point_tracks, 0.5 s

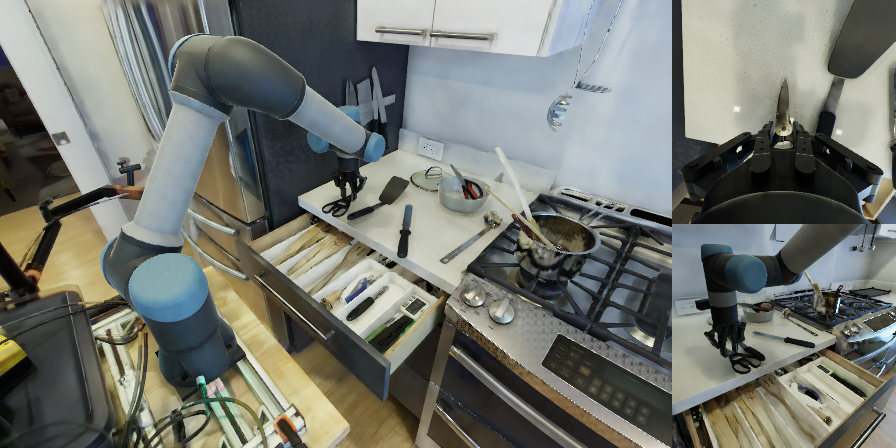R 45 -104 1172, 3 82 57, 84 30 -46, 31. Camera 641, -3 -82 -58
0: (348.5, 163.7, 1.103)
1: (342.7, 193.1, 1.184)
2: (354.9, 196.7, 1.160)

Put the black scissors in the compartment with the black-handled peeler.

0: (350.3, 160.1, 1.064)
1: (347.0, 190.6, 1.143)
2: (352.0, 192.4, 1.134)
